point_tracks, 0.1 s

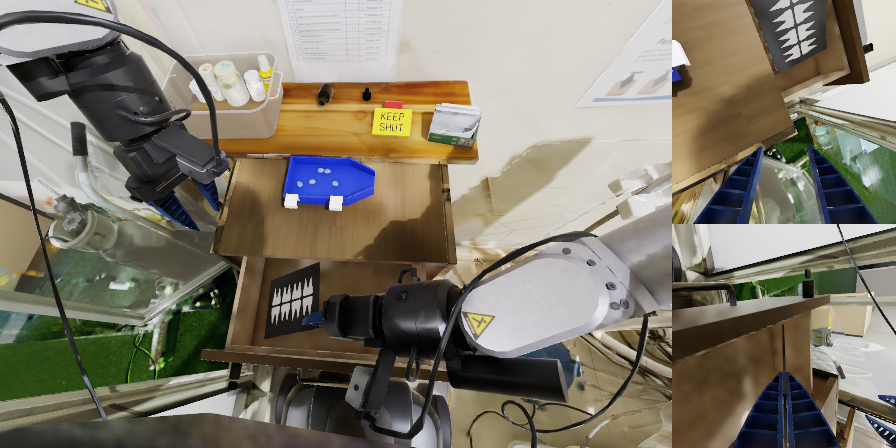R -42 156 460, -75 25 61, -65 -39 -65, 3. L -218 -16 463, 19 71 68, -42 68 -60, 44. Camera 444, -9 -40 -91
0: (371.7, 316.8, 0.387)
1: (315.2, 321.8, 0.467)
2: (305.1, 319.3, 0.452)
10: (157.1, 148.6, 0.381)
11: (187.9, 227.7, 0.444)
12: (215.3, 201.7, 0.482)

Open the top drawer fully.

0: (363.8, 320.0, 0.403)
1: (310.9, 324.2, 0.484)
2: (302.2, 321.9, 0.471)
10: (157.2, 148.5, 0.381)
11: (187.9, 227.8, 0.444)
12: (215.6, 201.5, 0.482)
